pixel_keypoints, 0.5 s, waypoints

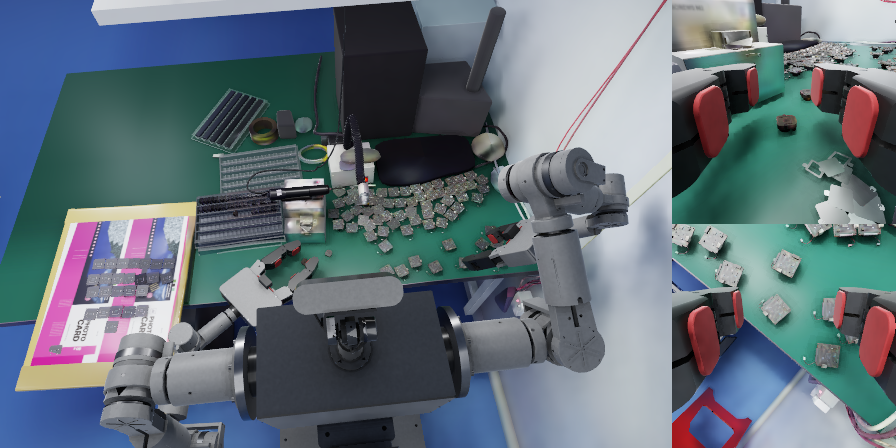R 459 82 1294, -28 19 94, 71 -62 34, 106. L -101 102 1363, 70 -56 44, 70 64 -31, 70. Camera 1284, -2 -50 -87

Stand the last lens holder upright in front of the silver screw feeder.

R669530500633556501654521499 L441579480481565476456526485
